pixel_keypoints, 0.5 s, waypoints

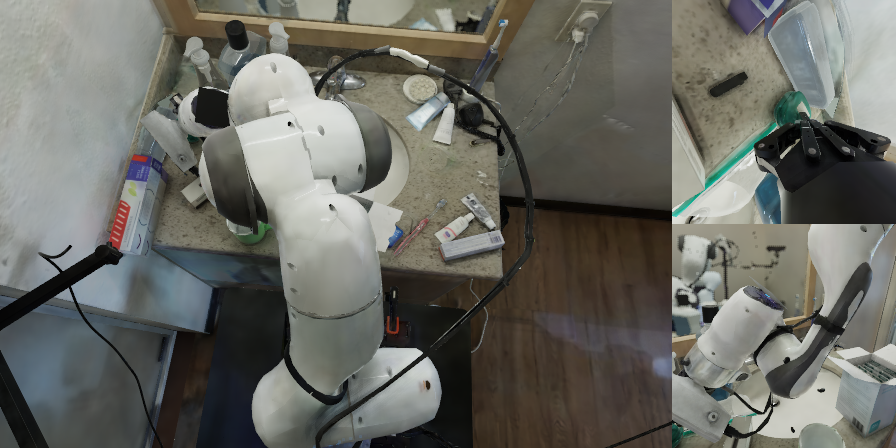R -371 -257 1000, -46 -16 87, -52 -75 -41, 0. Camera 909, 1 -33 -94

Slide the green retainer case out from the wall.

R355332478359358491343327479
